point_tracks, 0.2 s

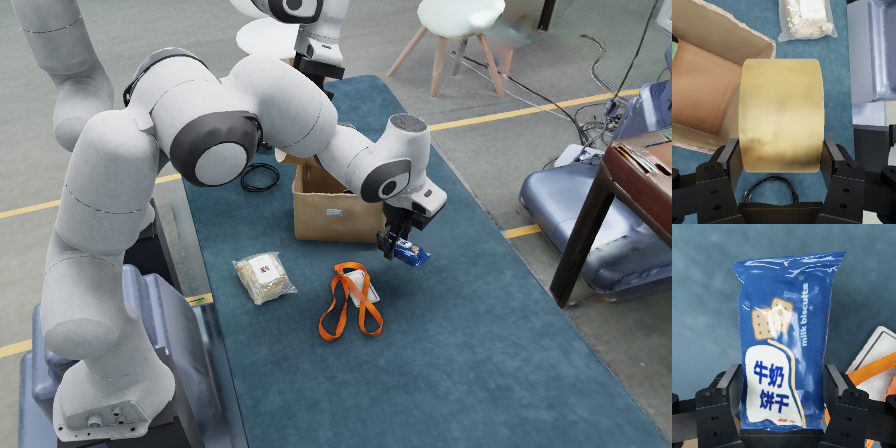R 134 48 1278, 0 71 71, -61 56 -56, 51. L -92 -227 1306, -27 88 39, -89 -8 -45, 49. Camera 1020, 0 -71 -70
0: (400.4, 206.0, 1.193)
1: (405.0, 236.3, 1.298)
2: (387.5, 255.1, 1.258)
10: (309.1, 71.4, 1.259)
11: (281.3, 121.1, 1.291)
12: (309.4, 125.8, 1.322)

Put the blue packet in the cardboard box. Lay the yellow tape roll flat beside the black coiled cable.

0: (398.1, 191.5, 1.171)
1: (404.3, 224.6, 1.273)
2: (383.8, 241.6, 1.237)
10: (301.9, 69.2, 1.273)
11: (280.9, 120.0, 1.303)
12: (292.2, 122.5, 1.318)
